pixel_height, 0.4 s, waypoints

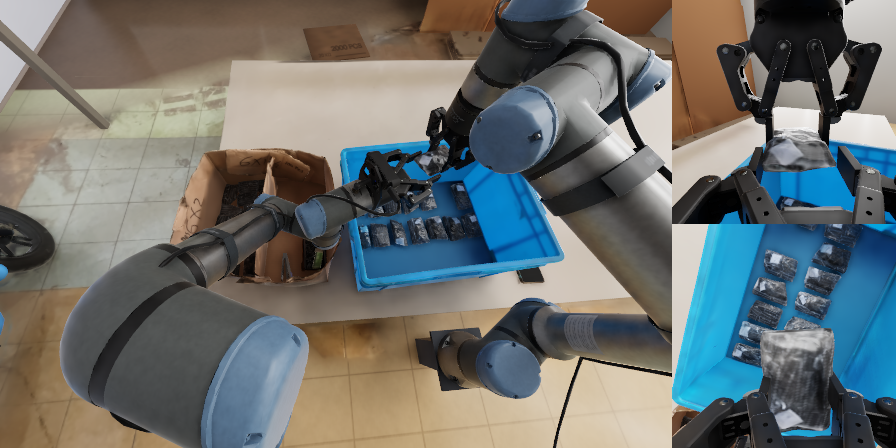R 257 452 358, 0 100 0, 47 0 -88, 49. L 232 457 343, 88 0 47, 47 -1 -88, 67. Camera 831, 4 92 39, 100 -4 0

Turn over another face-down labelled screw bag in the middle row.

R438164361500502500460 L393178374500498500507
